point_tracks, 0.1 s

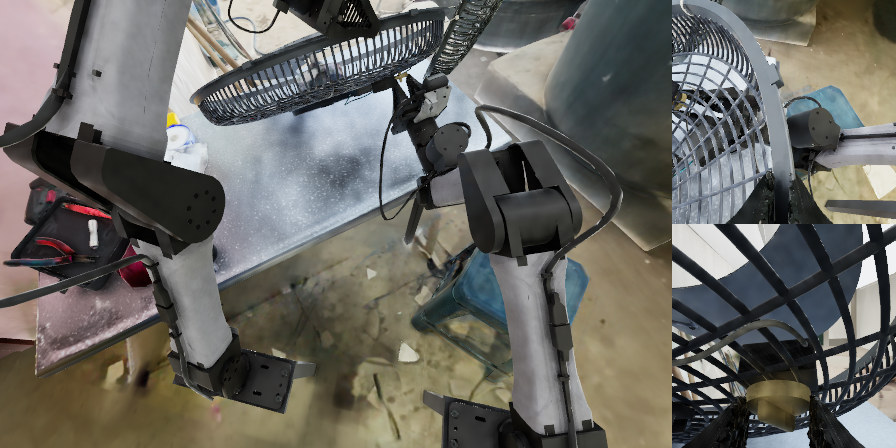R 137 -292 597, -37 -93 9, 93 -35 12, 30. L 43 -254 371, 81 10 58, 38 67 -64, 8. Camera 557, -10 -44 -89
0: (425.0, 135.2, 0.587)
1: (391.2, 86.6, 0.594)
2: (413.1, 79.4, 0.600)
10: (284.4, -30.1, 0.302)
11: (374.9, 29.1, 0.362)
12: (365.0, 24.1, 0.380)

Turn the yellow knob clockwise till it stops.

0: (432.4, 128.5, 0.582)
1: (392.5, 83.7, 0.587)
2: (407.8, 80.0, 0.609)
10: (286.0, -36.0, 0.302)
11: (375.3, 20.6, 0.364)
12: (368.3, 16.7, 0.377)
